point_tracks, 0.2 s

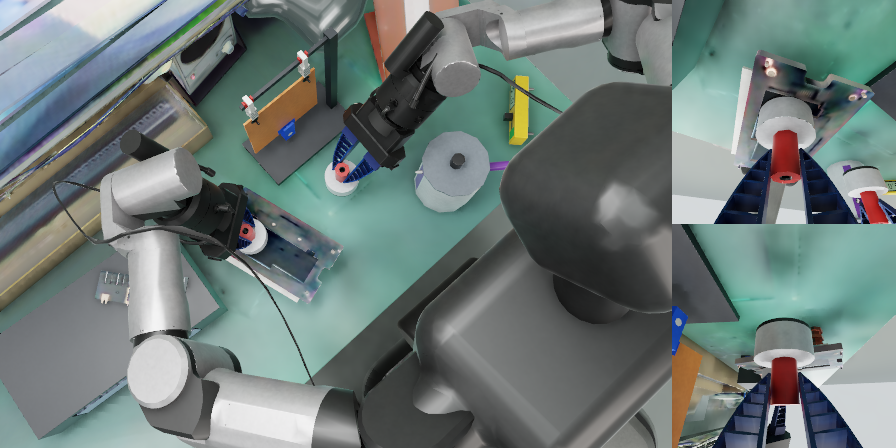R 10 -90 1089, -51 54 67, 62 77 -14, 26. L -148 15 1081, 35 23 91, 16 -97 19, 25. Camera 1202, 0 -19 -98
0: (380.9, 127.0, 1.008)
1: (333.8, 161.7, 1.092)
2: (350.4, 181.8, 1.085)
10: (212.5, 215.5, 0.973)
11: (252.0, 220.0, 1.086)
12: (247.0, 245.5, 1.077)

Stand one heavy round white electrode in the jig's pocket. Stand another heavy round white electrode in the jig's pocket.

0: (374.5, 132.0, 0.998)
1: (332.2, 172.5, 1.080)
2: (339.5, 181.4, 1.077)
10: (212.6, 215.3, 0.973)
11: (253.1, 214.5, 1.088)
12: (246.0, 250.7, 1.076)
